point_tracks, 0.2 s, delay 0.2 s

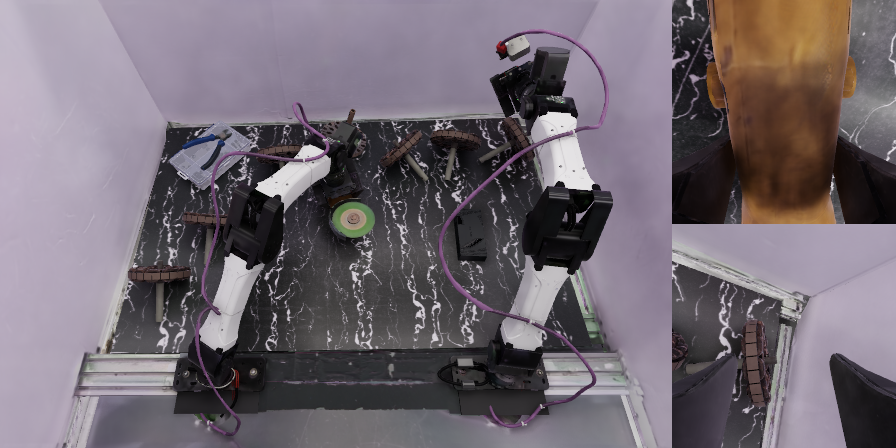R 444 -317 977, 12 -55 83, 84 -40 -38, 68. L 11 -66 1103, 4 21 98, 94 -34 4, 65. Camera 951, -3 -51 -86
0: (537.2, 106.7, 0.878)
1: (504.2, 100.4, 0.994)
2: (541.7, 81.1, 0.960)
10: (338.6, 185.8, 0.986)
11: (354.7, 194.0, 1.105)
12: (325.1, 204.5, 1.101)

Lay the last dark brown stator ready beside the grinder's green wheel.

0: (538.2, 120.0, 0.902)
1: (506.8, 116.4, 1.022)
2: (542.1, 97.1, 0.989)
10: (339.1, 186.0, 0.989)
11: (348.2, 196.5, 1.107)
12: (333.1, 202.1, 1.106)
